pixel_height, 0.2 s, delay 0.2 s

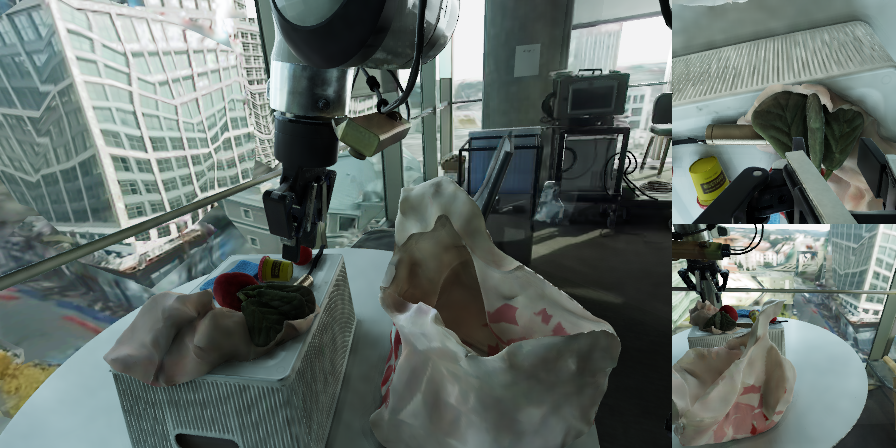R -67 178 427, -21 97 8, -41 -1 -91, 42. Camera 470, -4 34 94, 99 11 0

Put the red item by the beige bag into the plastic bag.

R282247292502495503501
